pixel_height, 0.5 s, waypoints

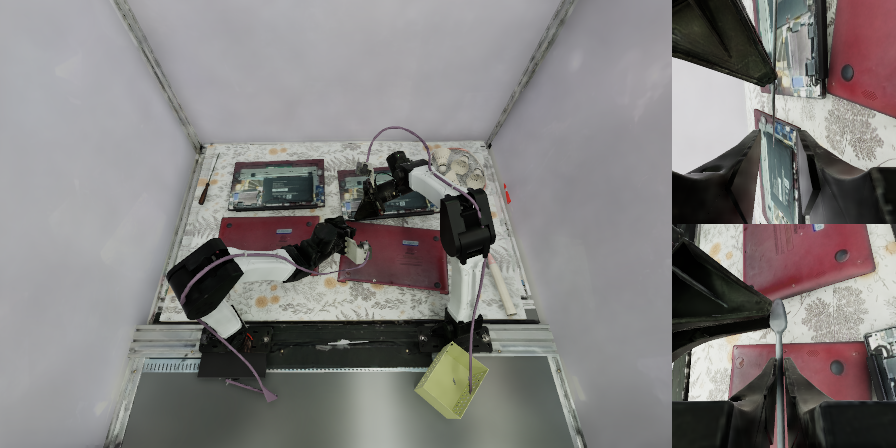R 49 855 528, -91 38 -18, 3 49 87, 5. L 2 861 501, 58 42 70, -2 87 -50, 30. Camera 982, -2 86 50, 100 2 0

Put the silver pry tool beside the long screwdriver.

R357215127500500500495 L342221124503500498499
